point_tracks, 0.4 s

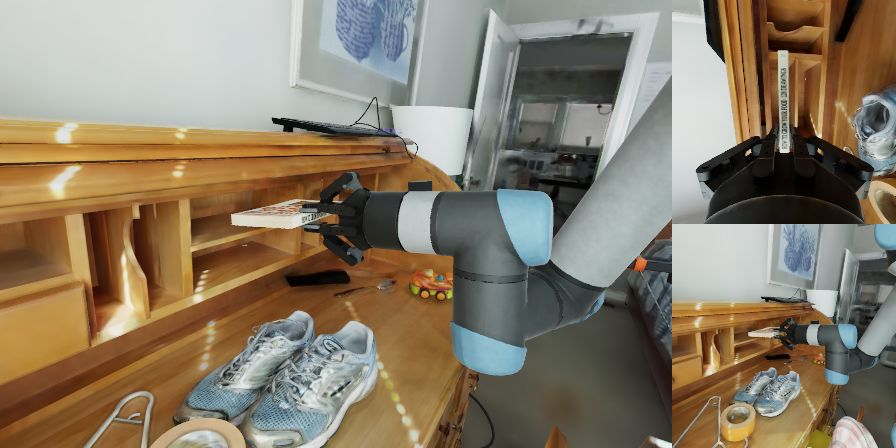R -35 -10 517, -81 -4 58, 6 98 17, 15. Camera 430, 7 -96 -26
0: (384.8, 220.5, 0.448)
1: (312.0, 205.7, 0.514)
2: (313.8, 229.0, 0.520)

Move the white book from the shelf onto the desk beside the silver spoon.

0: (391.0, 231.7, 0.494)
1: (324.7, 227.1, 0.565)
2: (326.6, 239.0, 0.568)
